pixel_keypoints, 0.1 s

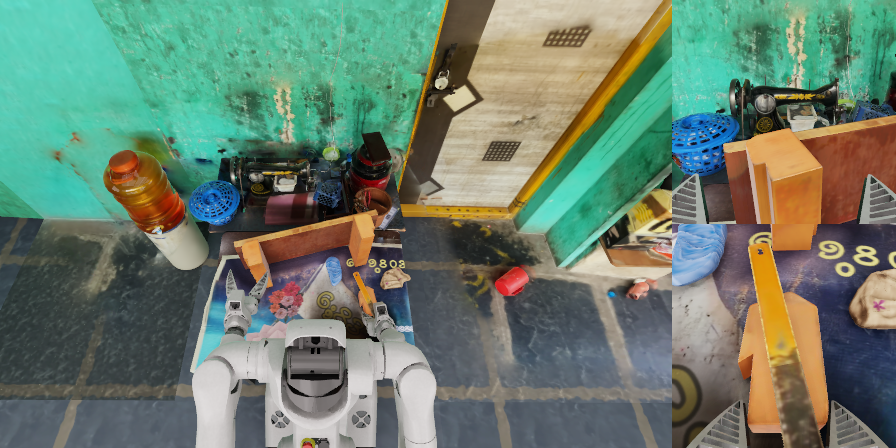R 149 369 1507, -13 -8 99, 98 -15 12, 62. L -312 177 1304, -1 -65 76, 100 4 4, 118. Camera 1507, 3 -51 -86

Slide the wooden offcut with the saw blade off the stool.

R548658489532645490548641490
